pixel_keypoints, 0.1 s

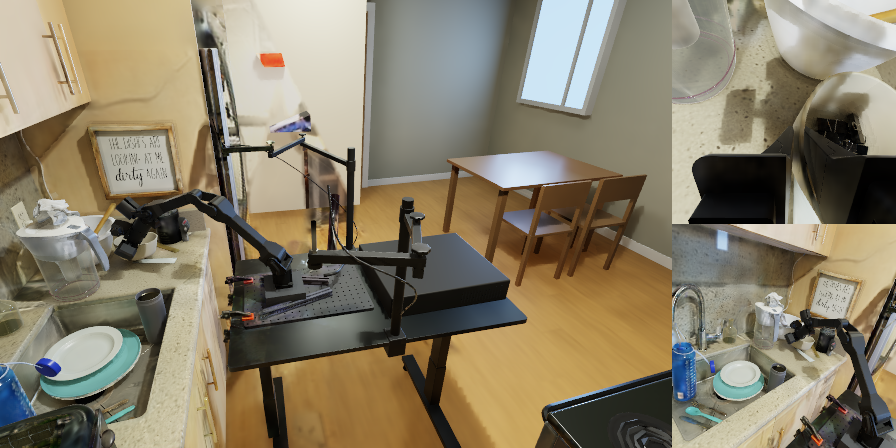R -808 100 1362, -67 62 42, -7 -61 79, 6. Camera 936, 0 -90 -45

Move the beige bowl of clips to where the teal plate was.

R305510499290539503292536496
